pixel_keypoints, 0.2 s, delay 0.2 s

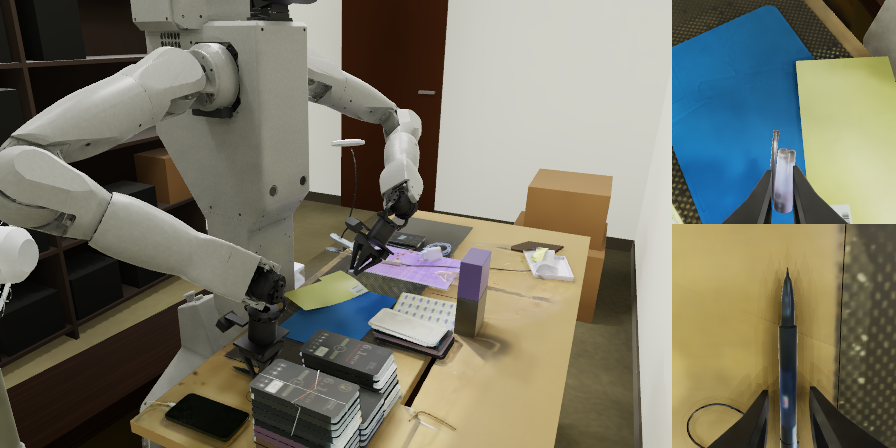R -159 308 1091, -11 91 40, 50 -29 82, 25. L 51 118 1358, -58 81 -8, -52 -29 80, 13. Camera 679, 0 -94 -34

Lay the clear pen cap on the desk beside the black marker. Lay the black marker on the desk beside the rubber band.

R428626493417708491432689496 L533522479504577470509582477
